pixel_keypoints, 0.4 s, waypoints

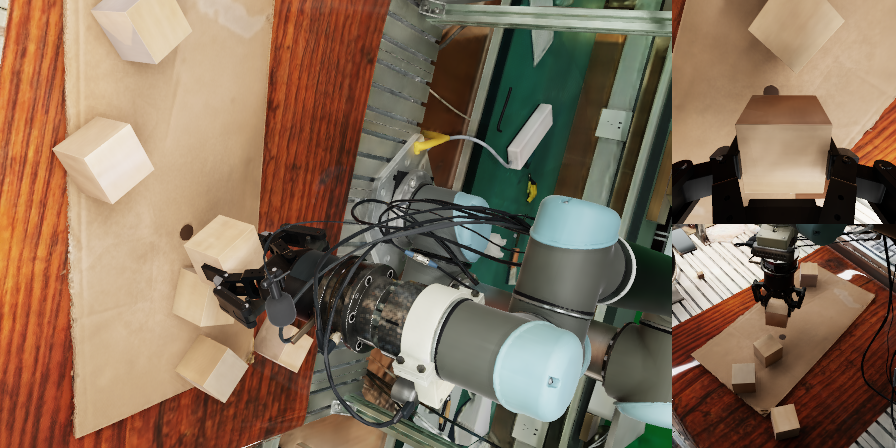R -124 36 735, -79 -23 57, -58 60 -56, 61. Camera 622, 79 23 -57

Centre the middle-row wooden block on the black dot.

R469583520405528506380553530
